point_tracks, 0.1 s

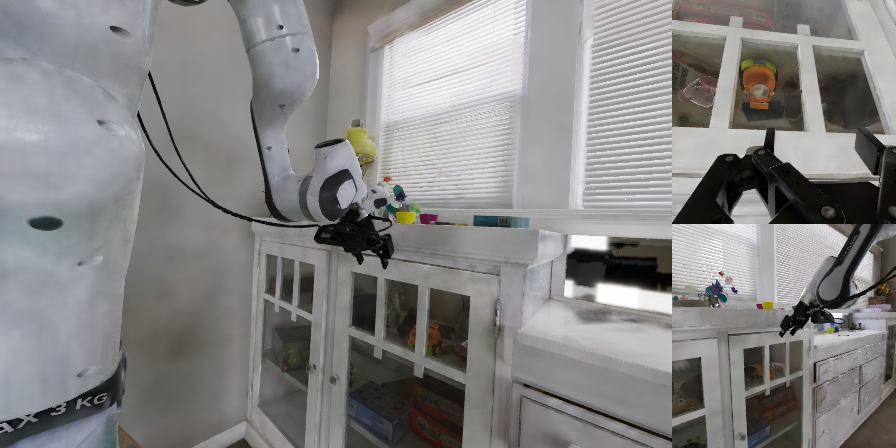R 99 106 731, 33 79 52, -80 -6 59, 71. Camera 373, 6 -100 0
0: (360.5, 228.4, 0.669)
1: (388.4, 265.7, 0.704)
2: (358.6, 261.0, 0.758)

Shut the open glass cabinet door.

done
